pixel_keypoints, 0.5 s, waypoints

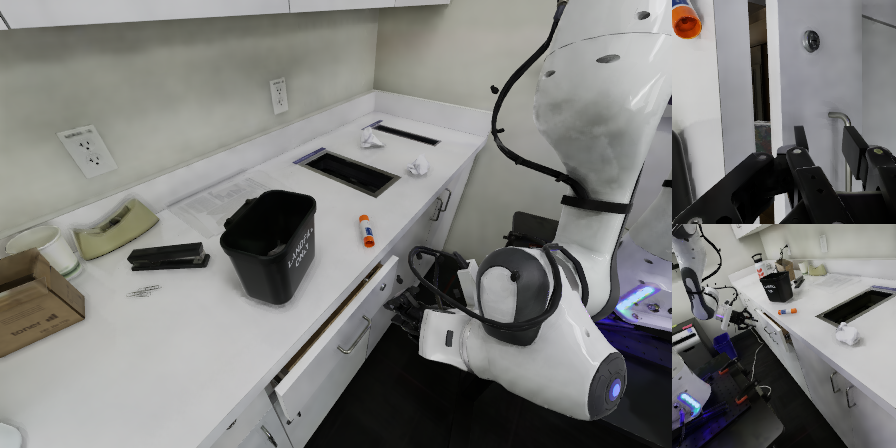R 123 186 572, -42 8 91, 49 86 15, 32. Camera 487, 0 -76 -65

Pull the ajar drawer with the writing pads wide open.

R568711570528660554540689561
